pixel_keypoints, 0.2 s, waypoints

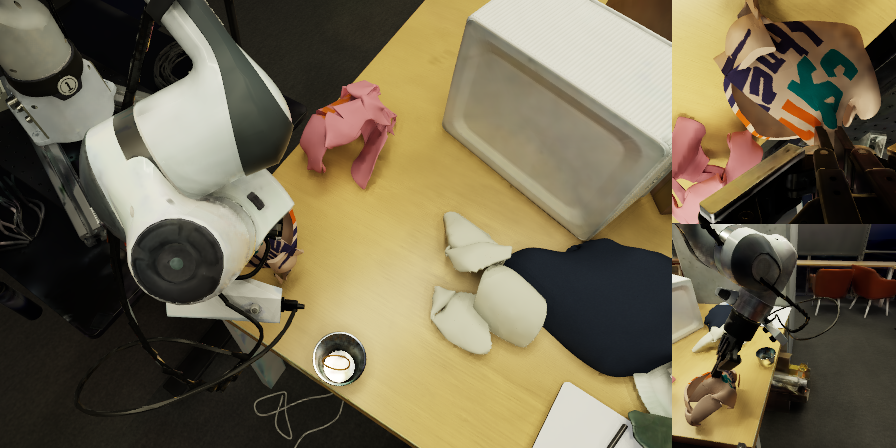R -139 -7 700, -5 -10 99, -100 -6 -6, 9. Camera 751, 0 -50 -86

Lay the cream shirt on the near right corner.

R386527536409512530395511531
